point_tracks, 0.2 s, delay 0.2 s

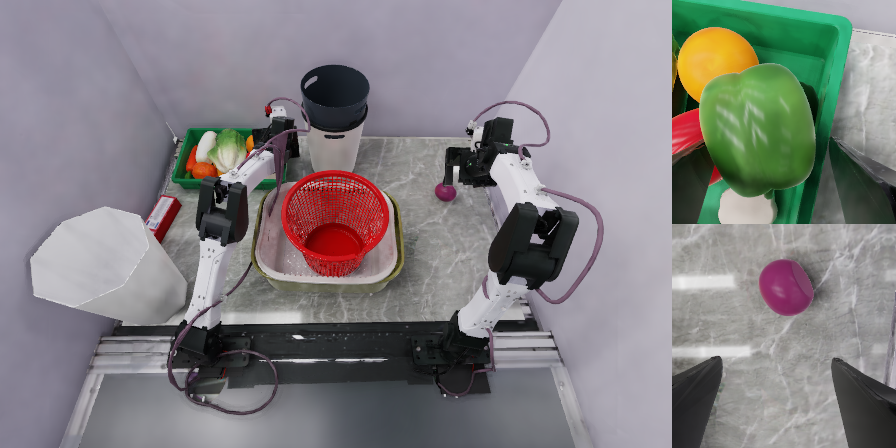R 367 -127 912, -2 -7 100, 100 2 2, 89. L -209 -255 1057, -29 -43 85, 96 -15 25, 89. Camera 864, 2 -51 -86
0: (480.0, 178.0, 0.793)
1: (442.0, 180.6, 0.911)
2: (478.7, 181.6, 0.913)
10: (279.6, 158.2, 0.955)
11: (290.7, 147.9, 1.071)
12: (258.8, 150.9, 1.044)

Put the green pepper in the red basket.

0: (488.1, 172.0, 0.755)
1: (447.3, 174.3, 0.873)
2: (485.7, 174.9, 0.876)
10: (277.3, 156.1, 0.954)
11: (288.5, 145.2, 1.069)
12: (256.3, 148.7, 1.042)
